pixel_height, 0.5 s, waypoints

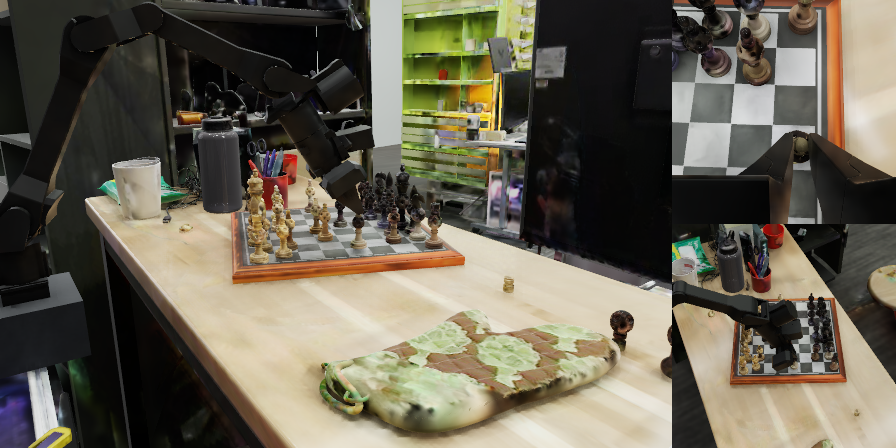R 30 226 876, 51 85 11, 22 0 -98, 7. Camera 324, 0 28 96, 100 1 0

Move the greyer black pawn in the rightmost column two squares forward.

R356211090500501500494
